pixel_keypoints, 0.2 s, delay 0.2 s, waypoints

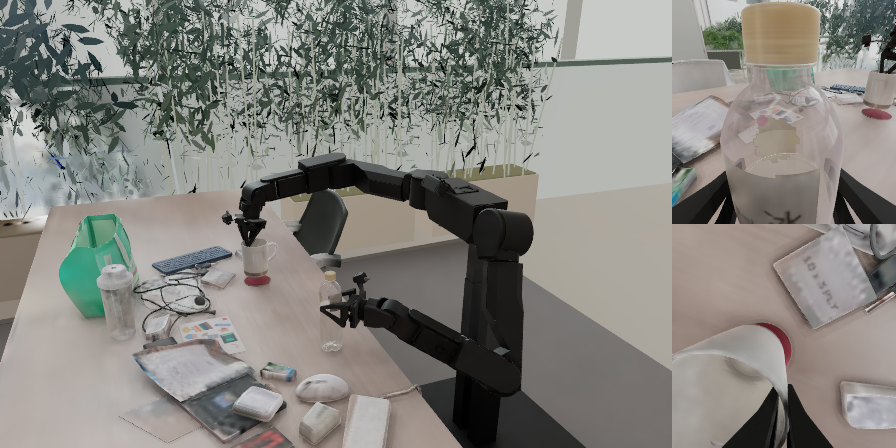R -297 65 2030, -15 97 21, -64 -26 72, 6. L -20 215 1616, -95 -11 30, 32 -32 89, 61. Base. Camera 887, 0 -94 -34

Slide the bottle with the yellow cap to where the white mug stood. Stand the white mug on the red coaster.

R417485506414537508411536504 L535631499497612497489628503 B499500499
